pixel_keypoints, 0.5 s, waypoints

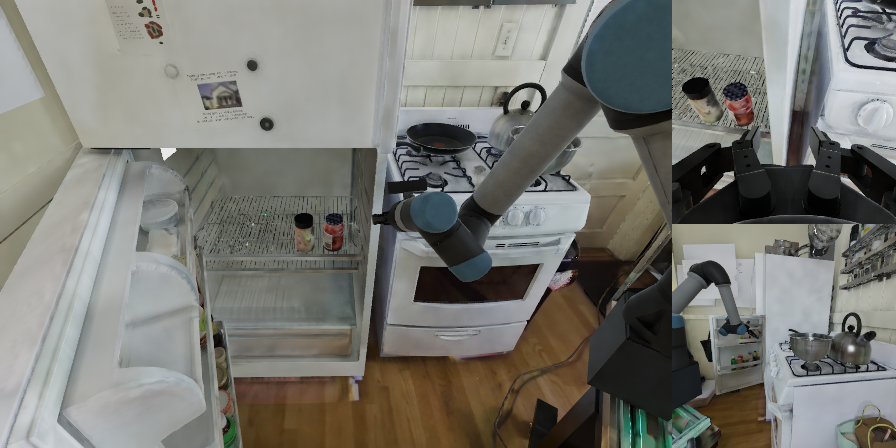R 145 -14 889, -13 3 99, 99 -9 13, 50. Camera 553, 0 -80 -59

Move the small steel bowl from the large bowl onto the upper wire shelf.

R664358451630406449650405444
